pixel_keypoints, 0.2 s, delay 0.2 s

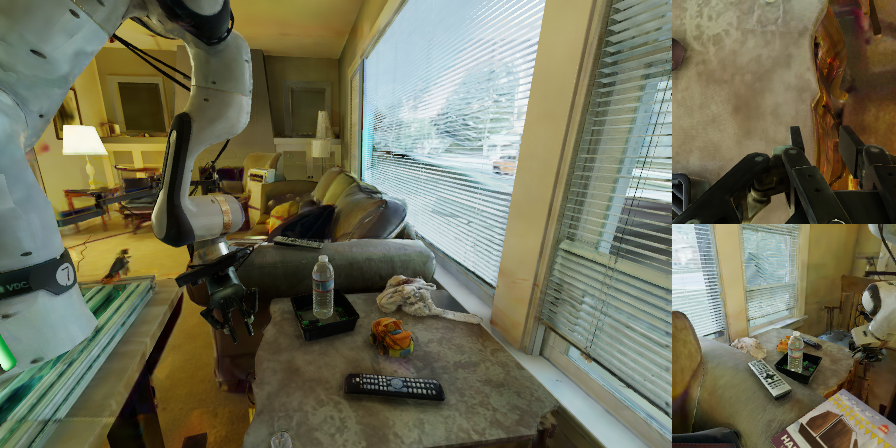R -220 259 643, 41 90 -14, -91 39 -17, 33. Camera 520, 2 -96 -28

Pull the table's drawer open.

R387647548414705564398718562
